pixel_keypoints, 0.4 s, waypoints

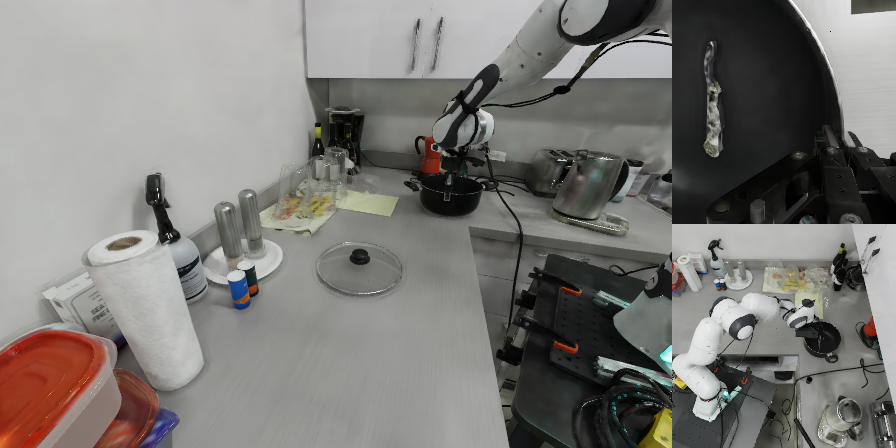R 422 -101 1038, 7 87 48, -39 47 -79, 4. Camera 494, 1 -88 -48

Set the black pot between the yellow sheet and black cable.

R613415506607459504607460513
